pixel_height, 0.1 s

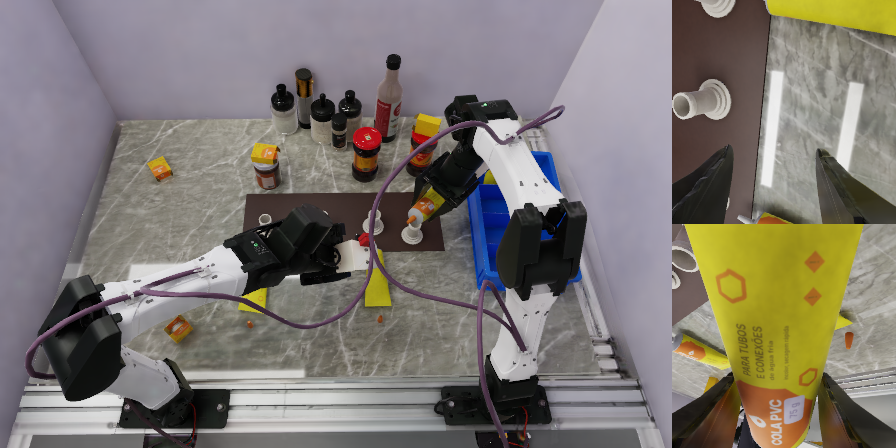R 185 798 538, -22 97 1, 70 17 -69, 41. L -13 811 433, 57 71 42, 13 42 -90, 48. Camera 957, 0 85 53, 100 0 0

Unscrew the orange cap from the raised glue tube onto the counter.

R387200174501537515459 L323231204541532495499
